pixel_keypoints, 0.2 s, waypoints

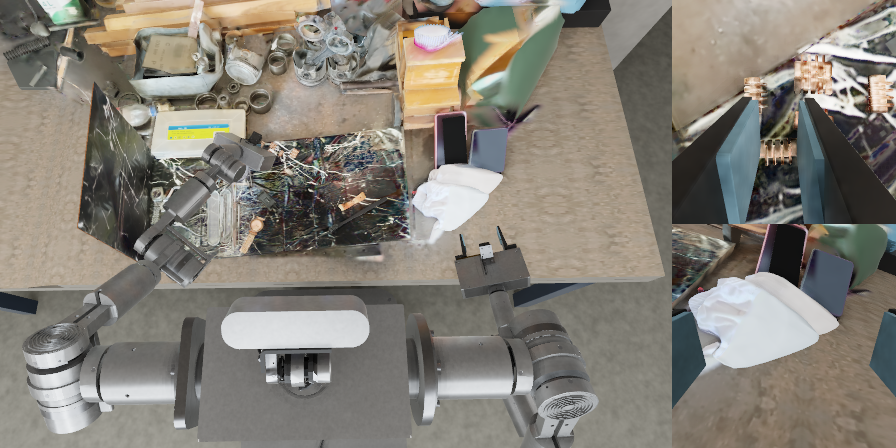R 362 34 1118, -2 -76 65, 95 -23 -23, 82. L -224 -220 1329, 26 -19 95, 88 46 -15, 17. Camera 1207, 0 -32 -95

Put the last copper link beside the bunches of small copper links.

R655580500 L407391499433395498418384500
